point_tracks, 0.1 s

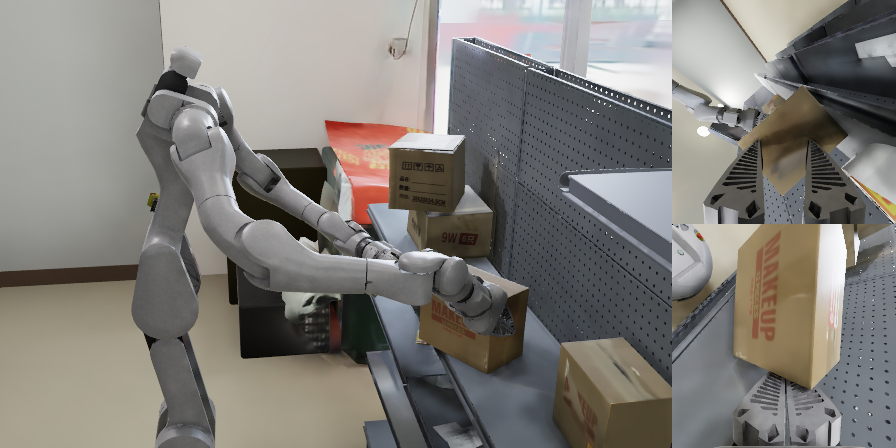R 371 226 1630, 55 42 72, 46 -88 16, 0. L 231 160 1813, 57 34 -74, 52 55 65, 81. Base. Camera 875, 0 -94 -34
0: (485.9, 310.4, 1.544)
1: (506.8, 333.3, 1.629)
2: (510.7, 325.0, 1.632)
10: (400.8, 271.3, 1.902)
11: (441.8, 301.1, 1.846)
12: (423.5, 280.3, 1.780)
base: (0.000, 0.000, 0.000)

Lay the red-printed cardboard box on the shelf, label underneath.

0: (483.8, 309.3, 1.547)
1: (505.3, 332.7, 1.631)
2: (509.3, 324.4, 1.634)
10: (403.9, 272.3, 1.897)
11: (445.1, 302.2, 1.840)
12: (427.0, 281.5, 1.775)
